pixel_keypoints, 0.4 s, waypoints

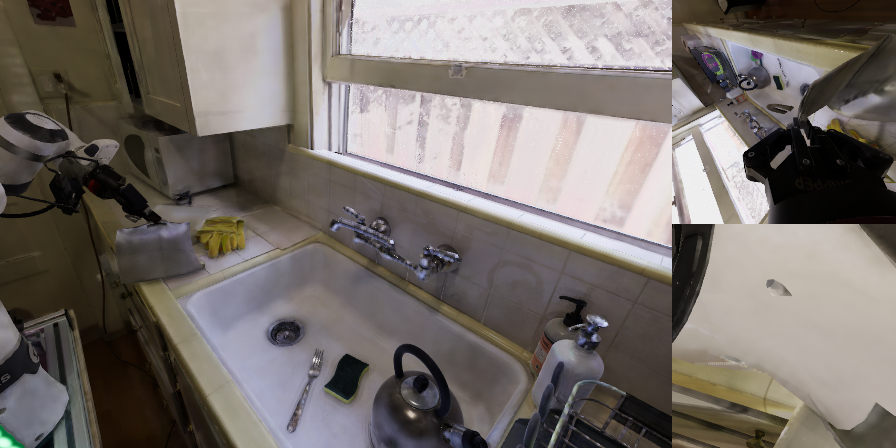R -448 -11 799, 75 64 17, -47 34 81, 9. Camera 559, 2 -88 -47

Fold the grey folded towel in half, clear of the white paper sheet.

R279447587317482570317488559
